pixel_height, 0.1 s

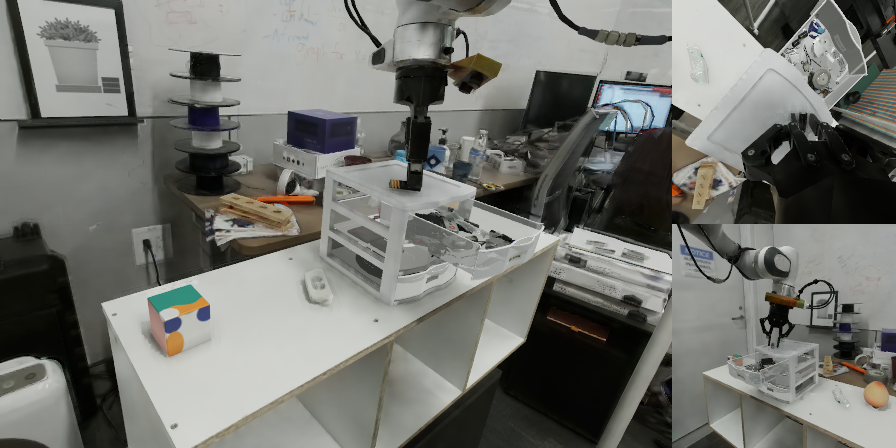R 139 175 600, 6 97 -22, -14 -21 -97, 30. Camera 365, 3 40 92, 100 -9 0

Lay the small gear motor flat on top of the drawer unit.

R416178194500500500501
